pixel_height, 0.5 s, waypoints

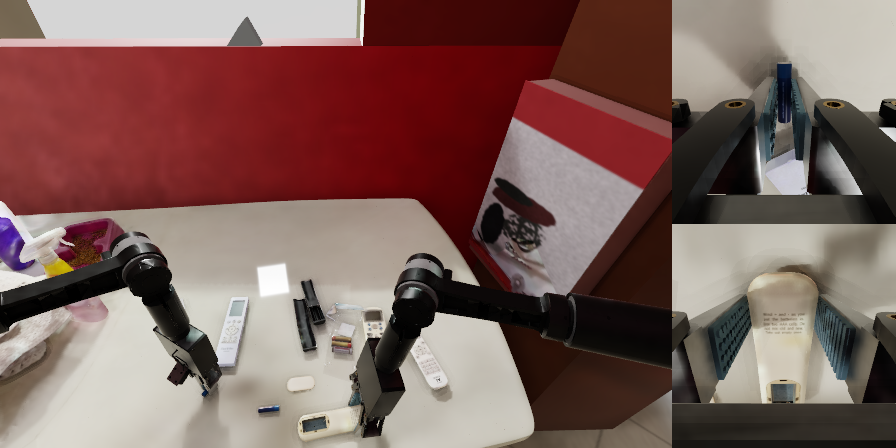R 42 710 252, -19 98 -4, 17 -1 -99, 43. L -280 711 316, 0 100 0, -88 0 48, 9. Base. Camera 730, 0 64 77, 100 0 0

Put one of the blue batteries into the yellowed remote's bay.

R358416020500500500457 L218378072501515499491 B500500500
